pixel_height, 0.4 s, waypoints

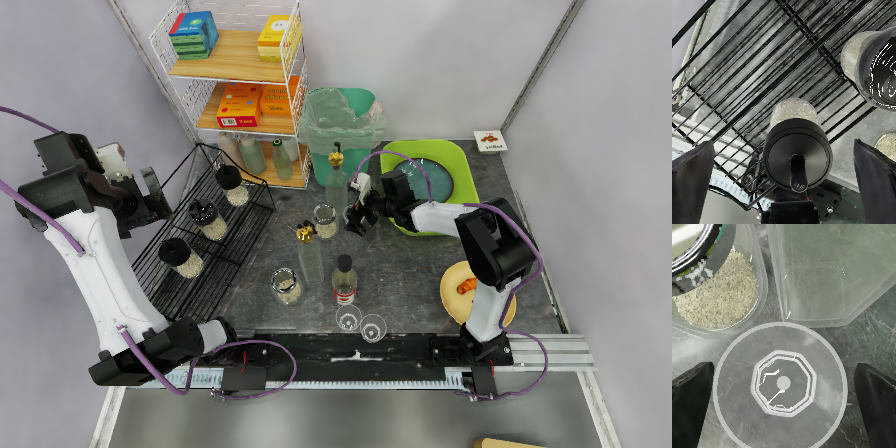R 34 802 497, -78 52 35, 41 1 91, 84. L -401 541 324, -24 84 49, 90 0 44, 82. Camera 859, -2 86 50, 100 2 0

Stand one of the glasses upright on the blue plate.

R353215057500500500458 L147222319500500500501
